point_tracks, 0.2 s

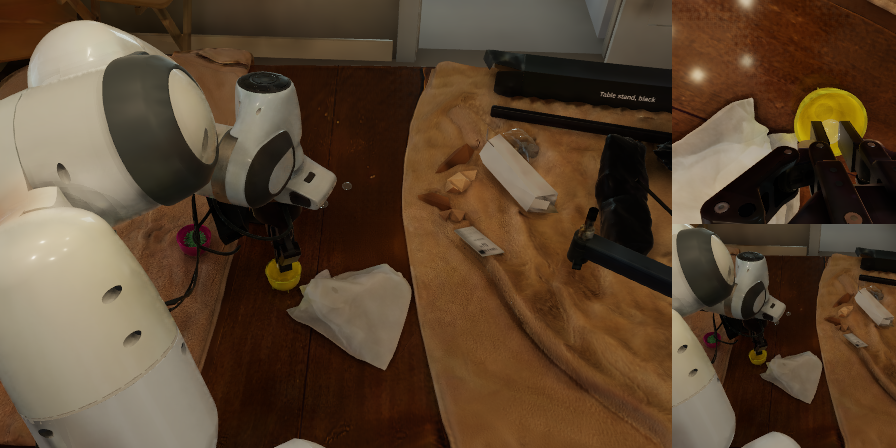R -86 60 1127, 2 71 71, -35 -66 67, 17. Camera 892, -2 -71 -70
0: (277.6, 207.4, 1.042)
1: (286.7, 268.7, 1.115)
2: (279.8, 252.9, 1.139)

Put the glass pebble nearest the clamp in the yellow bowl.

0: (276.7, 215.3, 1.059)
1: (284.1, 271.5, 1.137)
2: (280.5, 263.1, 1.150)
